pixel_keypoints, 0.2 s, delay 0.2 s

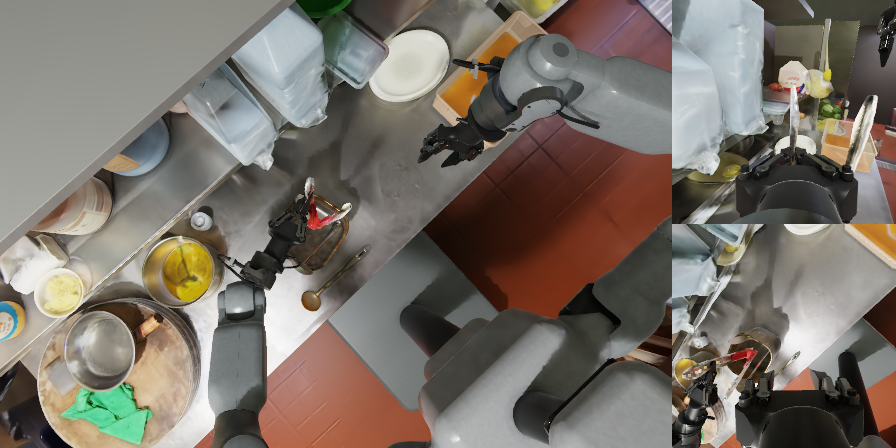R 195 -125 879, -29 27 92, 96 13 27, 54. L -61 -66 999, 46 -84 29, 89 45 -12, 7. Camera 1319, 0 -7 -100

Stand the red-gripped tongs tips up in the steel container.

R629367500578403499613412501 L450522551479462550471457549
